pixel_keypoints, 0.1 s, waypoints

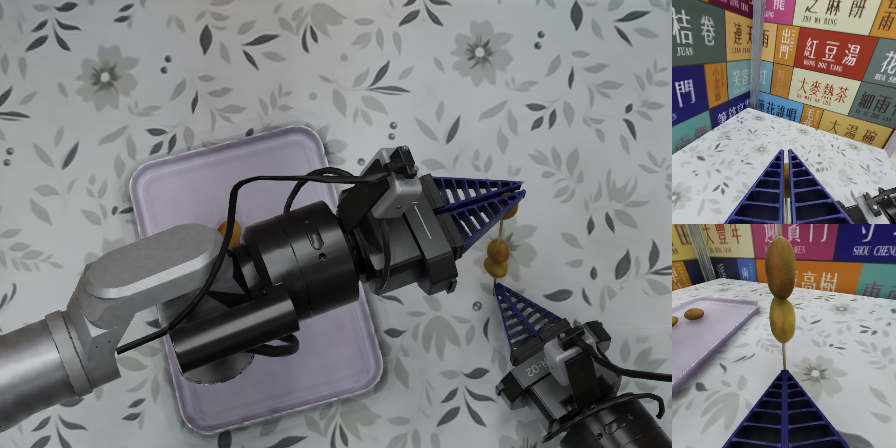R 170 69 1120, -52 -75 41, 85 -51 14, 2. L 150 -27 924, 93 -34 15, 37 84 -40, 7. Camera 1151, 0 -26 -97

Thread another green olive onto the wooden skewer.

R734743501657607501671595500 L543532513675478517665447515
